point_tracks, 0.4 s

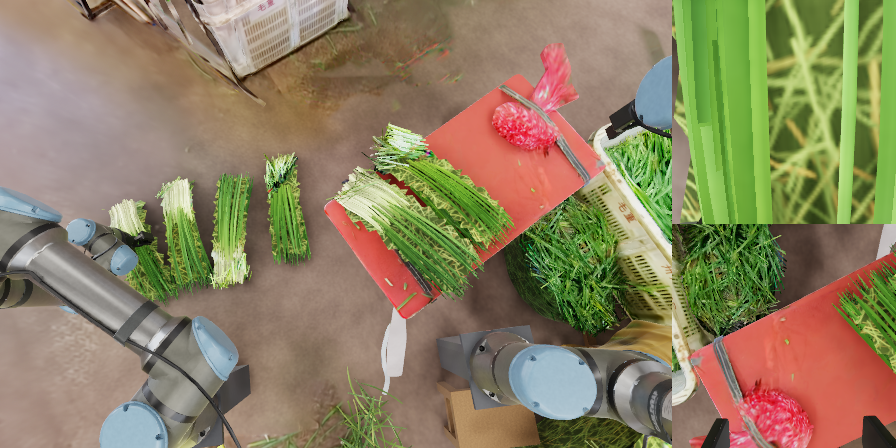R 531 -167 667, 2 24 97, -99 17 -3, 87. L -693 91 1325, 3 25 97, -89 46 -9, 88. Camera 1329, -2 -25 -97
0: (694.6, 91.2, 0.550)
1: (661.9, 125.9, 0.668)
2: (604.0, 135.5, 0.665)
10: (121.0, 242.8, 1.209)
11: (126.8, 256.7, 1.321)
12: (155.0, 242.7, 1.330)

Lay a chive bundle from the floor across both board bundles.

0: (694.5, 91.3, 0.550)
1: (661.9, 126.0, 0.668)
2: (604.0, 135.5, 0.665)
10: (119.4, 246.9, 1.199)
11: (127.2, 259.6, 1.313)
12: (154.8, 245.3, 1.318)
